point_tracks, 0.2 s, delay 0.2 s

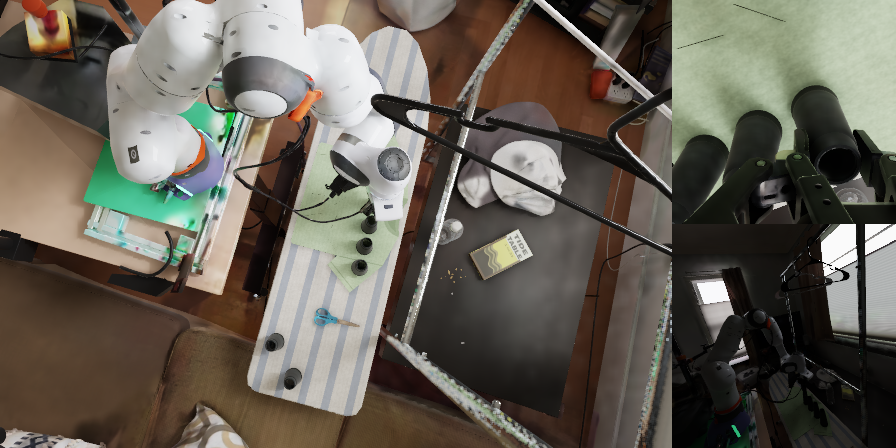R 113 -66 1231, -1 16 99, 64 -76 13, 33. Camera 1425, 0 -16 -99
0: (381.8, 189.7, 1.112)
1: (370.9, 207.1, 1.227)
2: (383.0, 192.7, 1.234)

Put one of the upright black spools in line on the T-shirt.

0: (381.4, 189.3, 1.114)
1: (368.8, 209.0, 1.229)
2: (384.7, 189.9, 1.237)
